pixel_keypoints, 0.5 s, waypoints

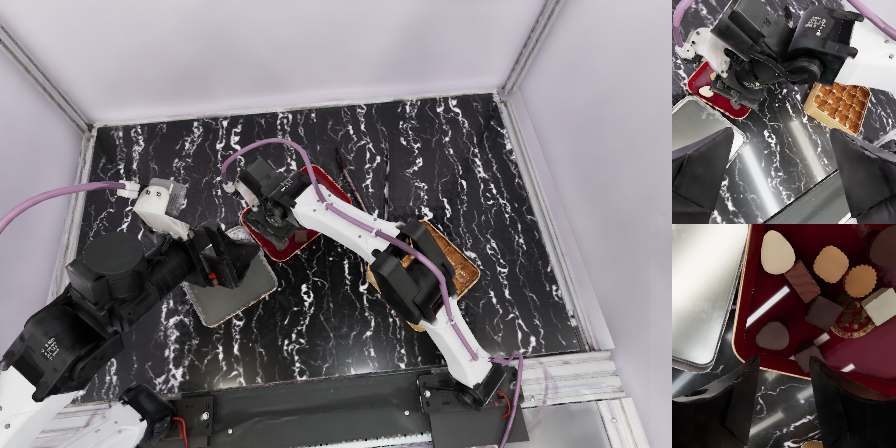R -118 18 926, -32 18 93, 55 -76 34, 47. L -165 27 632, 48 -55 68, 86 14 -49, 87. Camera 915, -1 -42 -91

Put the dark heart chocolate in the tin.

R457498496438529496452498495 L334604500
